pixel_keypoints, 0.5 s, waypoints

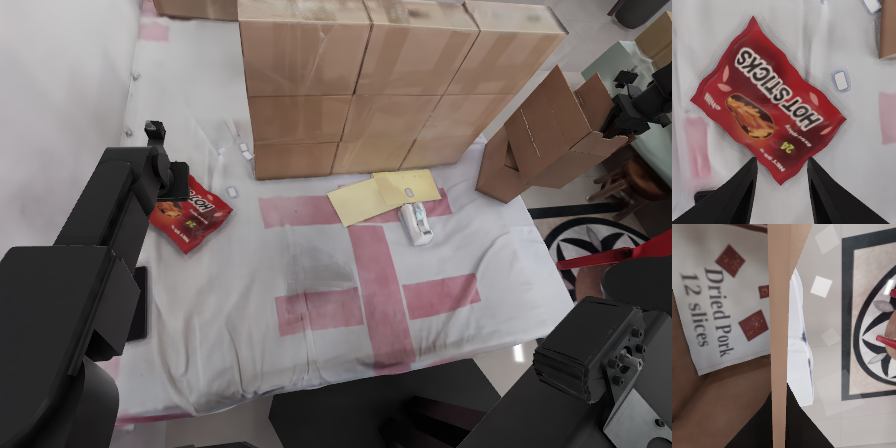R 608 -196 675, -17 43 89, 98 9 15, 2. L -334 -67 605, -20 11 97, 98 -6 21, 38. Base. Camera 711, 17 -42 -89

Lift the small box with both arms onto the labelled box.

R818299518757363516763365514 L312425505353447505318449502 B500500501
